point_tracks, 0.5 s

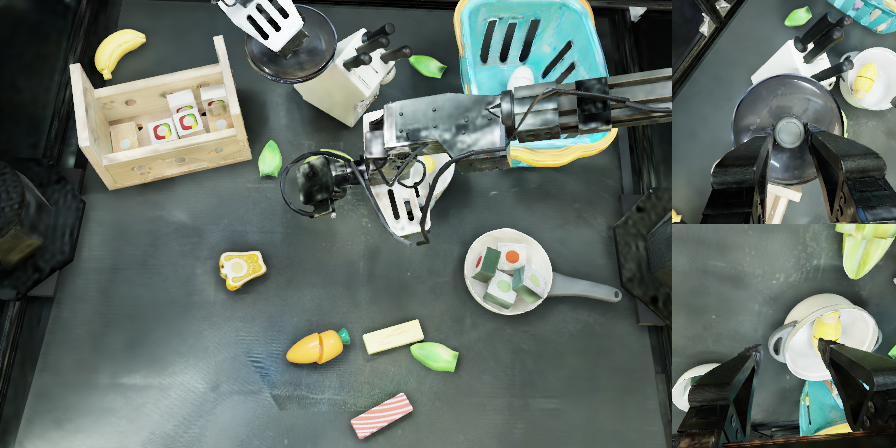R 82 -38 816, 7 24 97, -21 -95 24, 51. L -58 -233 767, 39 6 92, 60 74 -30, 27. Camera 826, 2 -37 -93
0: (403.1, 164.3, 0.700)
1: (406.1, 220.8, 0.807)
2: (393.2, 169.4, 0.825)
10: (235.4, -7.5, 0.656)
11: (299.4, 44.4, 0.760)
12: (277.1, 19.4, 0.774)

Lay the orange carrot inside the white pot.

0: (341.5, 283.8, 0.657)
1: (354.2, 336.3, 0.758)
2: (330.4, 282.8, 0.781)
10: (235.4, -7.4, 0.656)
11: (293.0, 37.2, 0.764)
12: (283.4, 26.5, 0.770)
